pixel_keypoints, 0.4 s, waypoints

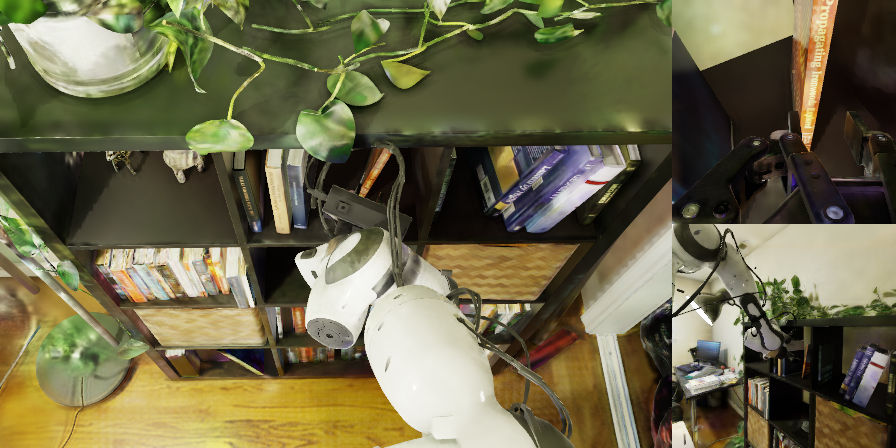R 58 -52 1179, 20 -60 77, 92 39 6, 37. Camera 1518, 0 -45 -89

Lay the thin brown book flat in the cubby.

R527479533525414530551431530
